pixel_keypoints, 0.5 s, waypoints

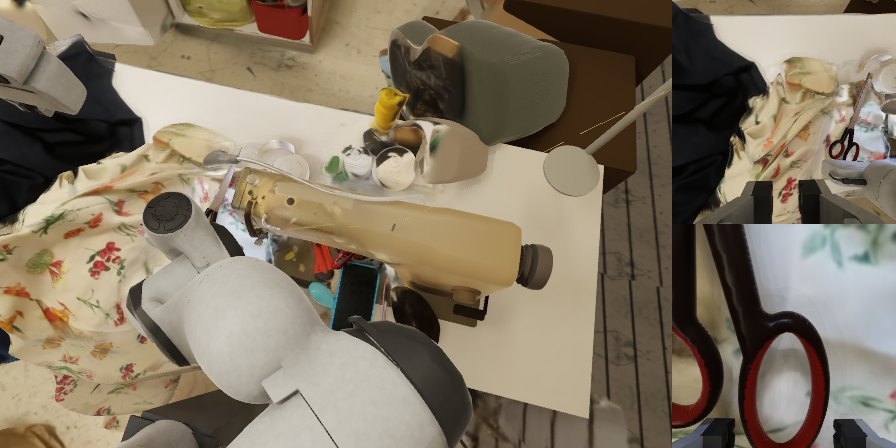R -267 77 854, -11 33 94, 92 38 -3, 54. L -423 -167 592, 0 30 95, 97 24 -7, 15. Camera 864, 0 -30 -95

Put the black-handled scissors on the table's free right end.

R345552419345547435378567441 L136234500215328500189318500
